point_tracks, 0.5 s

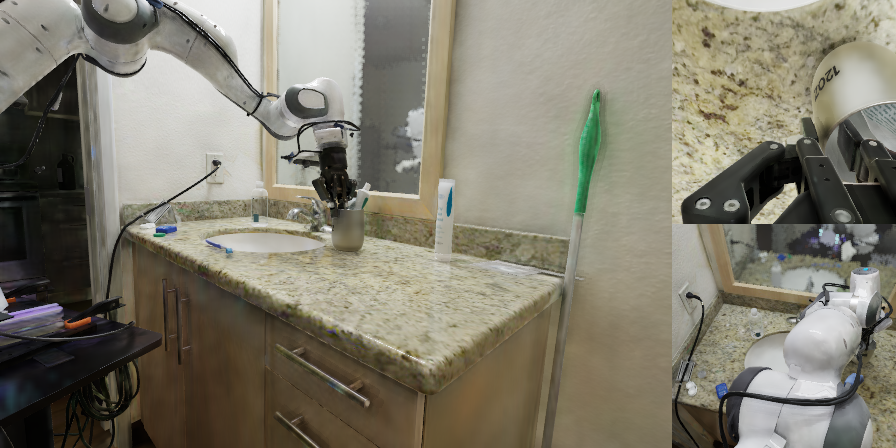R 6 -27 914, 10 99 -9, 77 -2 64, 24. Camera 204, 3 -99 -14
0: (333.7, 167.2, 0.925)
1: (331.5, 213.2, 0.900)
2: (344.8, 213.3, 0.928)

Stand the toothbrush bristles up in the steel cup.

0: (318.0, 146.3, 0.911)
1: (312.9, 193.1, 0.895)
2: (326.5, 193.7, 0.924)
